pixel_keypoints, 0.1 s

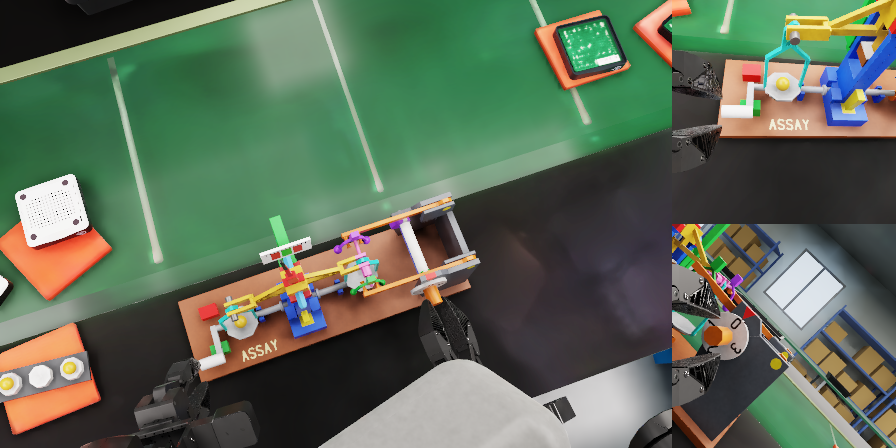R 146 119 1042, -34 -90 27, 68 -3 74, 36. L -202 225 1046, 9 -24 97, 30 93 20, 26. Camera 1142, 0 -29 -96

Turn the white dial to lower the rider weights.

R628733501586619499610613502 L338788500370750500359705500
